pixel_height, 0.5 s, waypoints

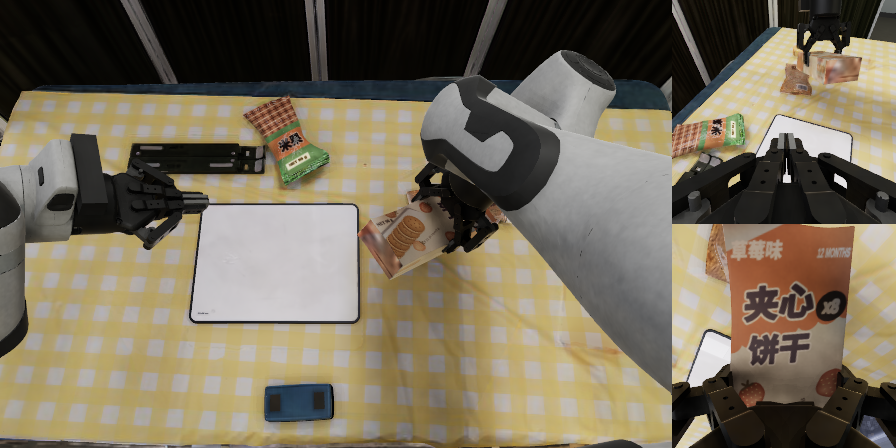R 139 720 285, -36 91 -17, 51 4 -86, 76. L -209 608 277, 77 58 26, 32 0 -95, 1. Camera 858, -2 93 37, 100 2 0

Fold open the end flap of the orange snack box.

R356196152487521516460 L228203220500500500499
